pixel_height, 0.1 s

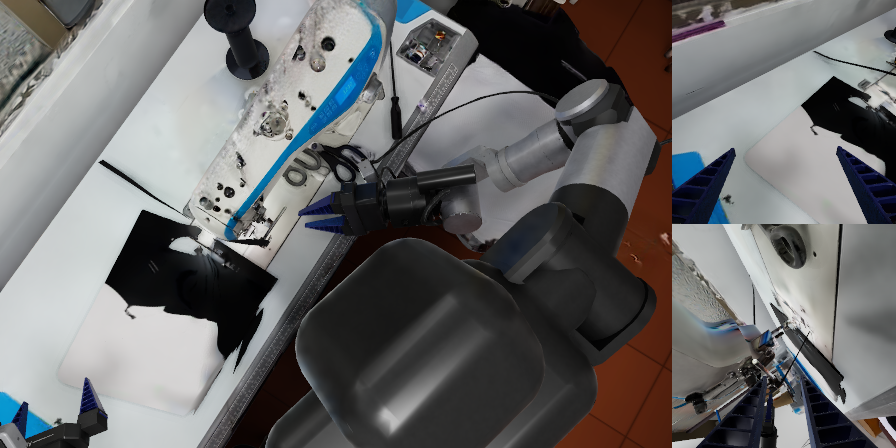R -55 1030 171, -95 30 -3, 28 84 -47, 36. L -444 912 -133, -26 58 77, 93 -5 36, 103. Camera 1114, 0 99 15, 100 0 0

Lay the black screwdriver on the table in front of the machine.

R331194059524485471499
